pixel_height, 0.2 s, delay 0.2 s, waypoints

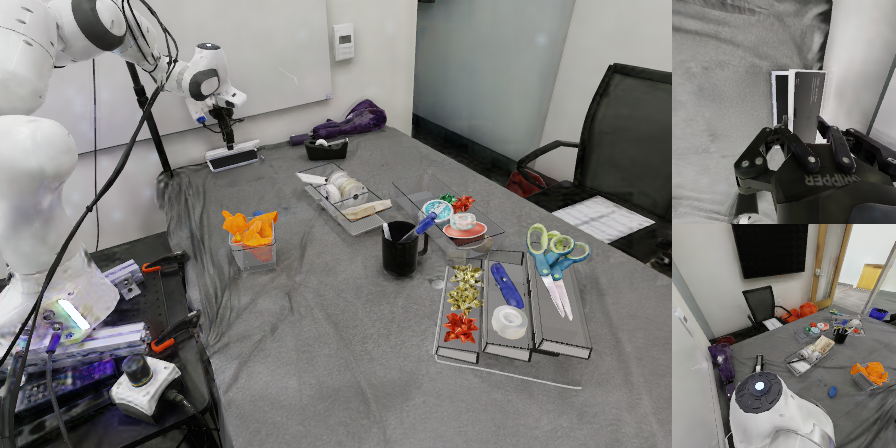R -421 538 1313, -10 97 22, -41 -24 88, 50. Camera 618, -4 57 82, 100 7 0

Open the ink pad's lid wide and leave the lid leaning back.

R223133119510498505499
